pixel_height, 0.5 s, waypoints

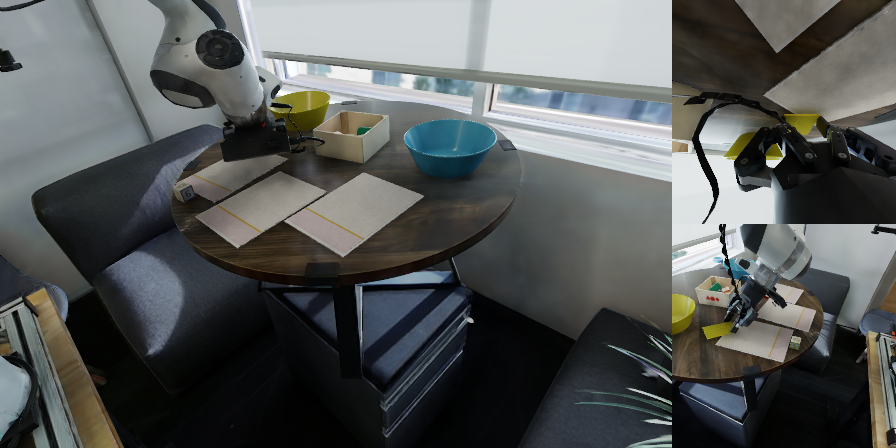R -223 358 820, -9 77 64, -99 -1 -13, 59. Camera 382, -7 60 80, 99 11 0

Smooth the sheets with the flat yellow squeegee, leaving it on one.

R262130063475535507460
